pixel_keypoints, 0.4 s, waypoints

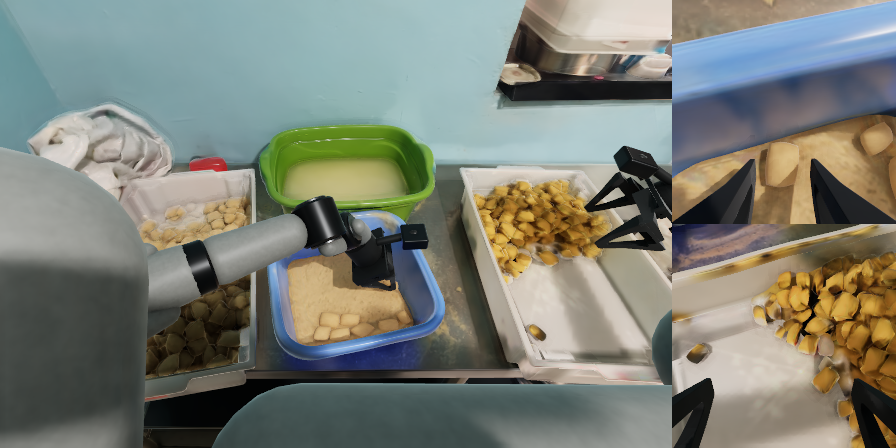R 454 0 574, -58 42 70, 31 -67 67, 89. L 104 106 645, 53 60 60, -1 71 -70, 34. Base. Camera 585, 1 -70 -71

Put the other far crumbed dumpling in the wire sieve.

R850449499768534501754470500 L524540519554609515551571520 B500500500
